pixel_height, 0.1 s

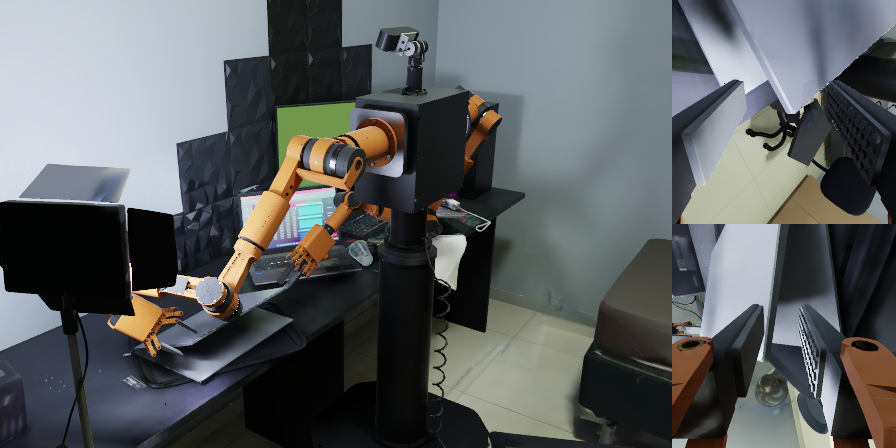R -147 785 1662, -61 60 -51, 49 80 35, 24. L -360 781 1325, 58 68 44, 52 -73 44, 53. Camera 897, 0 34 94, 100 0 0

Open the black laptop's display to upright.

R293294076498501507484 L192347099517492482516
